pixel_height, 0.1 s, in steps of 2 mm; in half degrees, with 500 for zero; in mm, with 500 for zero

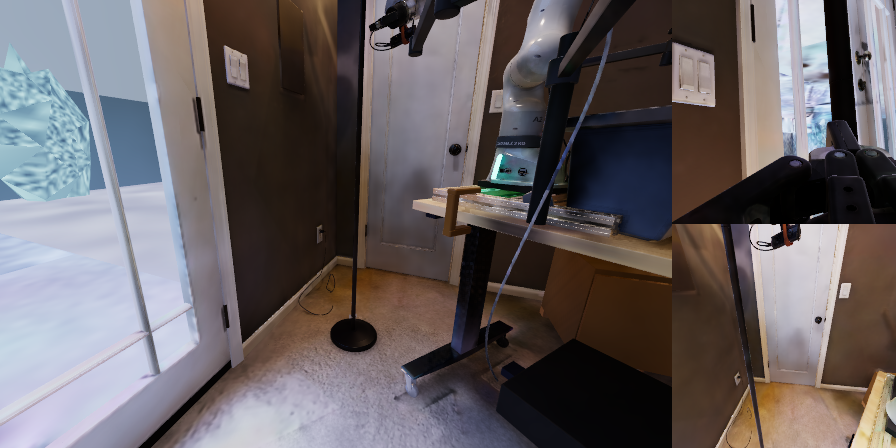R 139 -446 1186, -73 47 -50, 55 -4 -83, 0. Camera 903, 0 28 96, 100 0 0

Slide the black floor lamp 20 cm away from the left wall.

R373026676499499501501
